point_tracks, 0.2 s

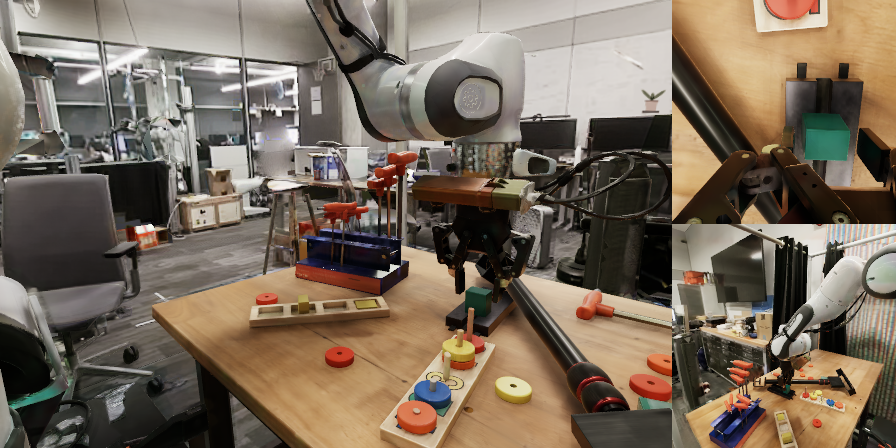R 208 98 606, 2 98 21, -78 -11 62, 46. Camera 277, -2 -98 -21
0: (482.5, 210.5, 0.581)
1: (501.7, 296.5, 0.586)
2: (456.6, 286.7, 0.627)

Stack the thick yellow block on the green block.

0: (481.5, 197.2, 0.575)
1: (500.8, 284.2, 0.580)
2: (455.5, 275.1, 0.621)
